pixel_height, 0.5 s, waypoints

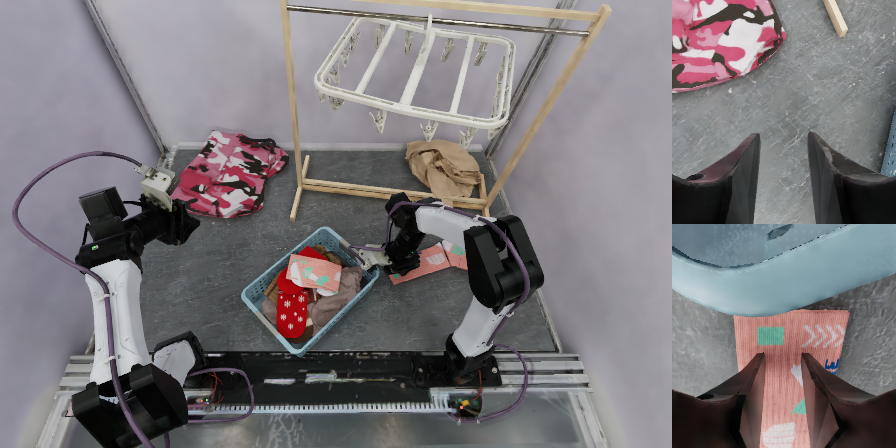R 193 865 458, -21 97 -11, -39 2 92, 25. L -316 654 467, 38 43 82, 91 -1 -42, 32. Camera 891, 2 82 57, 100 -2 0

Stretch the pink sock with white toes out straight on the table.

R399271018500500500496 L189219237500500500499
